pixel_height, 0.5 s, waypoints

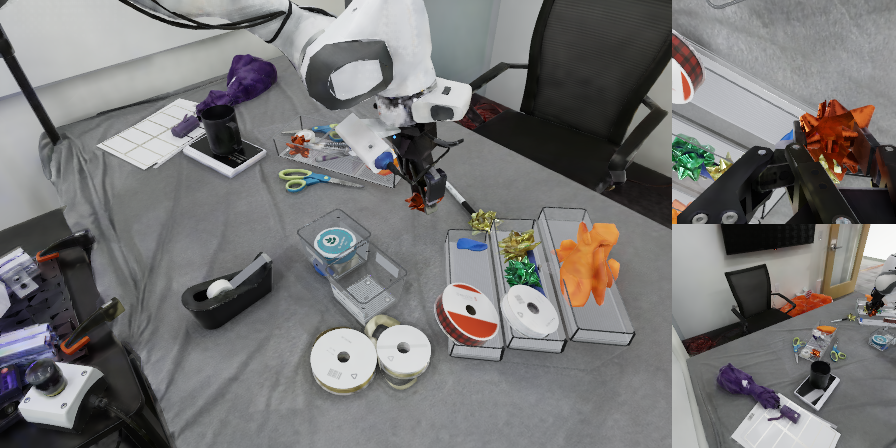R 120 490 586, 20 98 -4, -33 10 94, 39. Camera 619, -4 67 74, 100 6 0

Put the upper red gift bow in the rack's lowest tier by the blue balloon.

R461229110503510497501
